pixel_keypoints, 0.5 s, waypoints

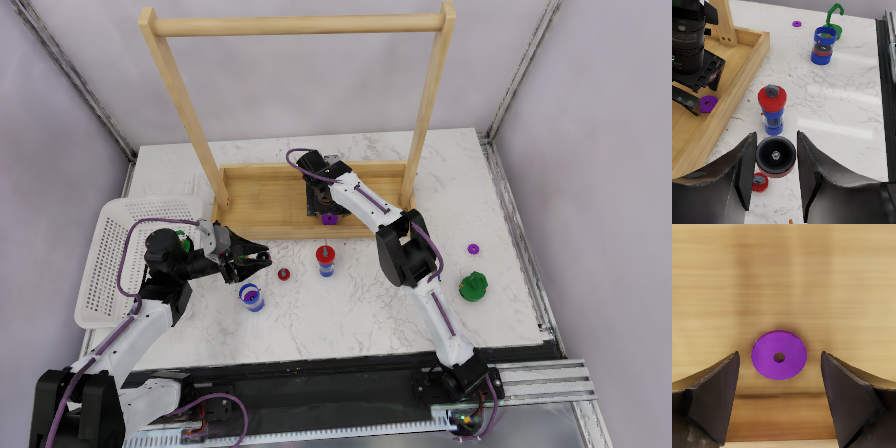R -18 -32 1099, 2 10 100, 100 -3 -2, 67. L -156 66 837, 95 -24 20, 31 82 -48, 31. Camera 965, -1 -50 -87

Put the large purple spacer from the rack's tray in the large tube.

R491479508476488507509486507 L372568500429552509427540491
